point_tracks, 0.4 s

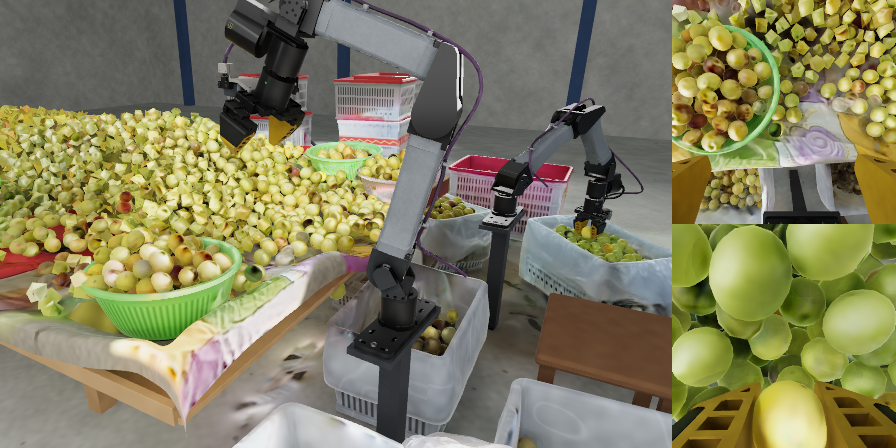R 867 37 1643, -1 94 34, 61 27 -75, 31. L -143 -143 836, -40 74 54, 54 -29 79, 93. Camera 823, 0 -94 -34
0: (594.0, 201.3, 1.602)
1: (580.1, 232.5, 1.661)
2: (594.8, 236.7, 1.624)
10: (277.3, 80.8, 0.771)
11: (275.2, 137.9, 0.881)
12: (231.5, 147.7, 0.791)

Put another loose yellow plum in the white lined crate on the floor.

0: (594.6, 202.6, 1.602)
1: (580.9, 233.7, 1.662)
2: (594.5, 237.9, 1.626)
10: (277.3, 80.7, 0.771)
11: (275.3, 137.9, 0.881)
12: (231.6, 147.6, 0.791)
